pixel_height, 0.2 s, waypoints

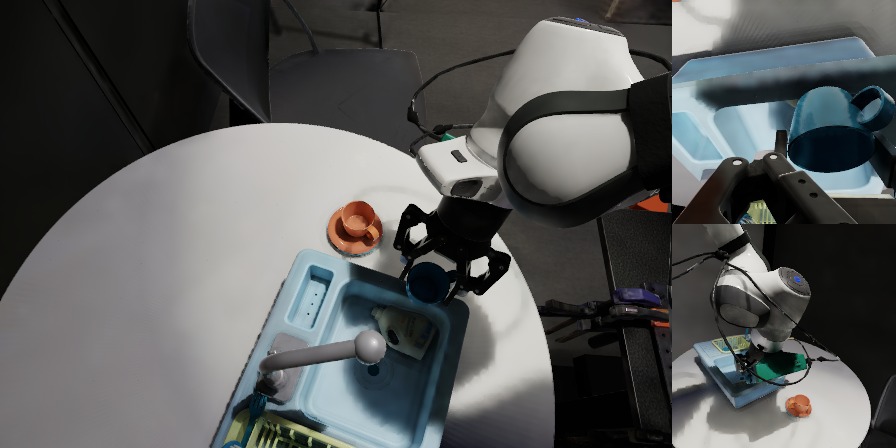R 123 568 191, -27 87 -41, 85 2 -52, 58. Camera 721, 0 89 45, 100 0 0

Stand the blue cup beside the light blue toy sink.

R460269151500488498460
